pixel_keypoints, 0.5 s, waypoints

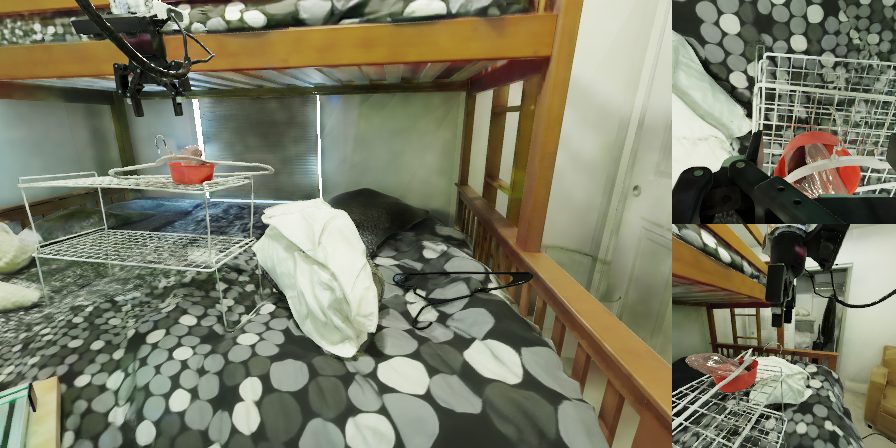R -372 -226 715, 3 93 36, -99 -3 15, 88. Camera 502, -1 -95 -30

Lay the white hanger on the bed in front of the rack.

R312240549348328557299331530
